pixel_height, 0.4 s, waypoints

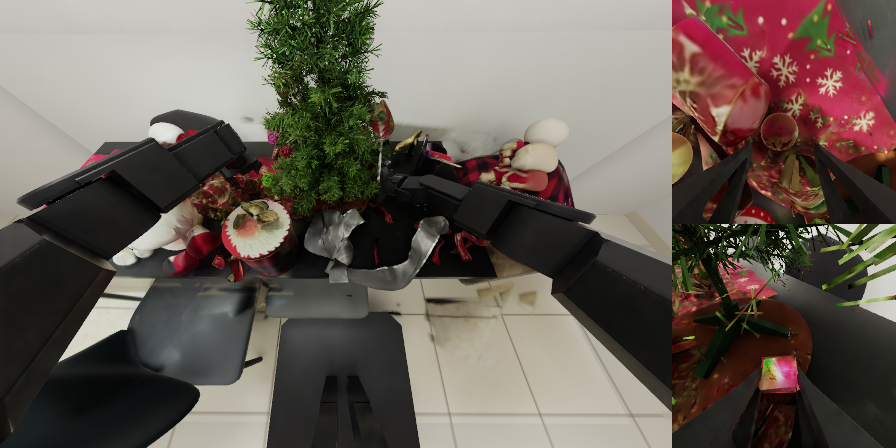R 104 527 475, -74 40 54, 59 1 80, 35. L -309 484 460, -10 97 20, 72 -7 69, 69. Base. Camera 559, 0 87 49, 100 0 0

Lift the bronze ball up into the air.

R362180032501500499495 L247181064502506499501 B500500500
